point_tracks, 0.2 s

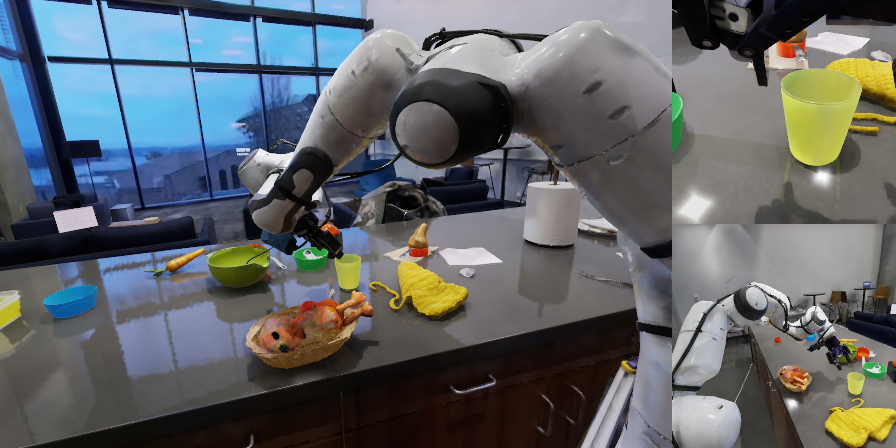R -13 80 900, 53 64 56, 59 19 -78, 88. Camera 424, -6 -97 -26
0: (306.4, 225.0, 0.833)
1: (320.6, 247.9, 0.942)
2: (343.3, 258.0, 0.858)

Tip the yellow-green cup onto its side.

0: (306.9, 224.3, 0.841)
1: (322.9, 247.3, 0.948)
2: (343.8, 257.4, 0.860)
